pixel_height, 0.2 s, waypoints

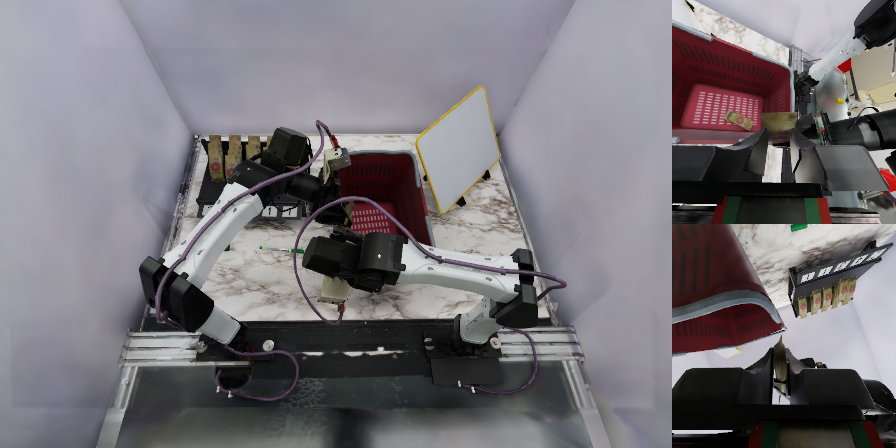R 13 685 370, -21 75 62, -95 -31 5, 15. L 25 645 395, 92 38 -10, 8 -44 -90, 31. Camera 957, 0 87 50, 100 0 0

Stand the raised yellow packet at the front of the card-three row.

R341235270499500500499 L347215314500500499495
